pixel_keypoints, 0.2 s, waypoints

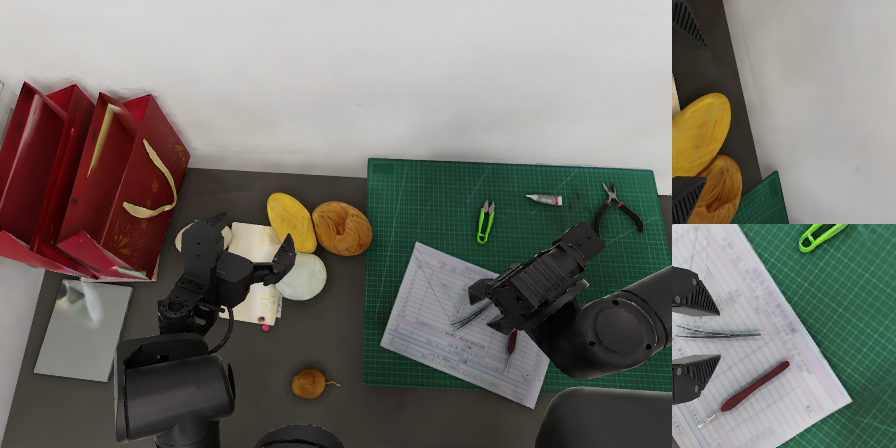R 265 153 797, -1 31 95, 58 78 -25, 38. L -129 -1 779, 26 -54 80, 94 32 -9, 108. Camera 856, 1 -32 -95

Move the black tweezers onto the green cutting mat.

R670618517636614514654651516
